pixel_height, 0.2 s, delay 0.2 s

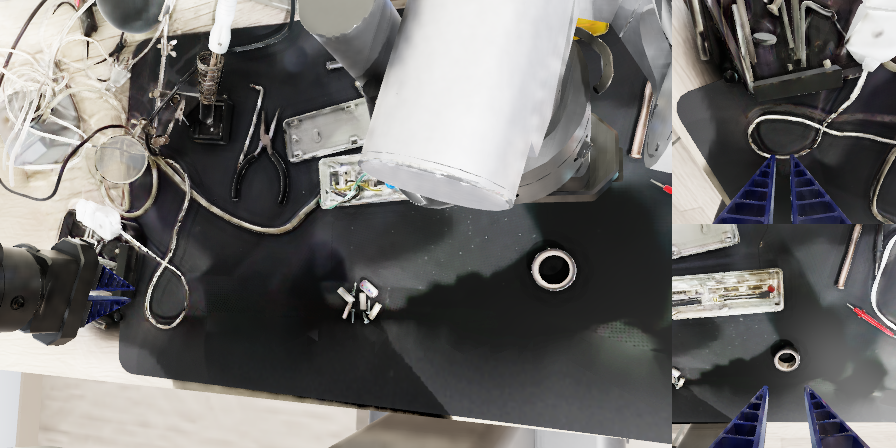R -38 531 84, 0 100 0, 100 0 -3, 31. L -552 626 2, 0 100 -1, 31 0 95, 14. Camera 696, -38 92 11, 92 38 0

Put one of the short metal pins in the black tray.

R540193165500500500499 L167293068500508499504
